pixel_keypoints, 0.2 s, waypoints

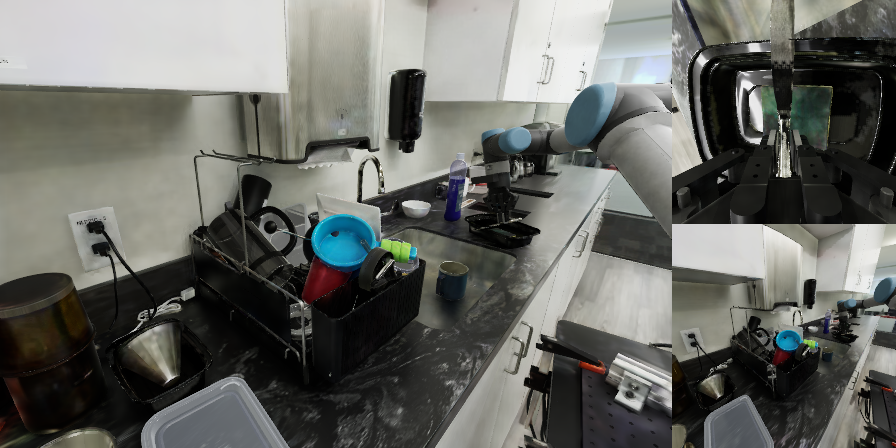R 583 -22 1134, 15 99 8, -40 -1 91, 12. Camera 588, 0 -94 -34

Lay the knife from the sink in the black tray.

R661439498672490490658490506
